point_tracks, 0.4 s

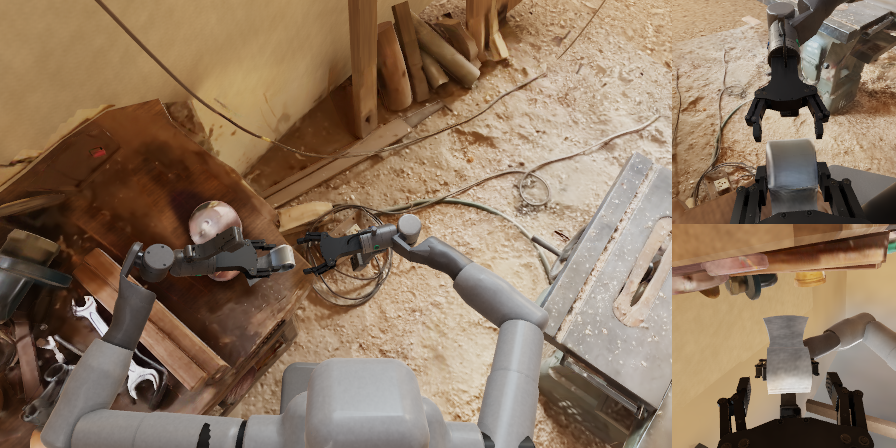R -76 77 1124, -97 23 -3, 22 88 -41, 72. L -146 79 1087, 87 -1 49, 24 88 -41, 47. Camera 1215, 1 -36 -93
0: (353.1, 244.5, 1.128)
1: (300.9, 238.9, 1.143)
2: (308.3, 273.7, 1.105)
10: (221.6, 260.5, 1.028)
11: (275.7, 271.2, 1.073)
12: (270.3, 244.9, 1.100)

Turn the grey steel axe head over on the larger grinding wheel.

0: (335.7, 250.3, 1.130)
1: (283.9, 243.7, 1.145)
2: (290.2, 278.7, 1.105)
10: (221.6, 260.5, 1.028)
11: (273.9, 262.4, 1.082)
12: (272.1, 253.4, 1.091)
